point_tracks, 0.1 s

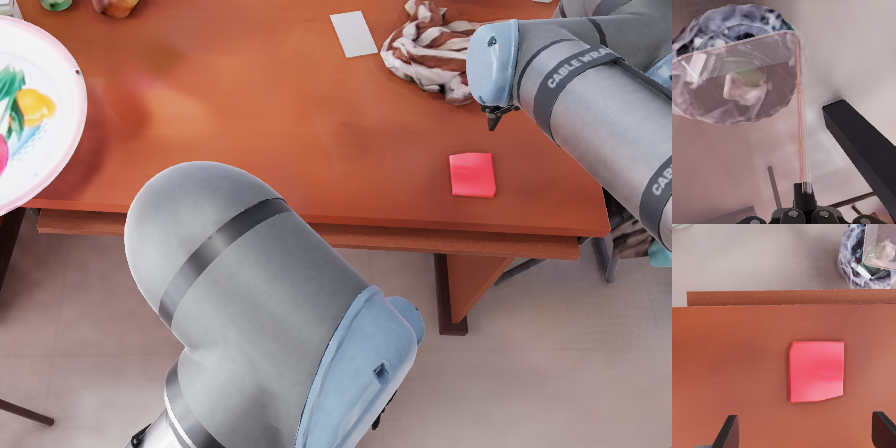R 257 -133 928, -12 45 89, -99 -5 -11, 88. L -82 283 1077, -53 50 69, -18 72 -66, 3. Camera 869, 12 -45 -88
0: (557.2, 72.0, 0.821)
1: (558.7, 130.8, 0.934)
2: (483.9, 125.8, 0.922)
10: (323.7, 374.1, 0.995)
11: (283.5, 406.1, 1.070)
12: (286.8, 393.4, 1.085)

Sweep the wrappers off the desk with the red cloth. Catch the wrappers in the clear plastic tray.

10: (298.7, 357.9, 0.904)
11: (288.1, 392.3, 1.000)
12: (291.1, 379.7, 1.011)
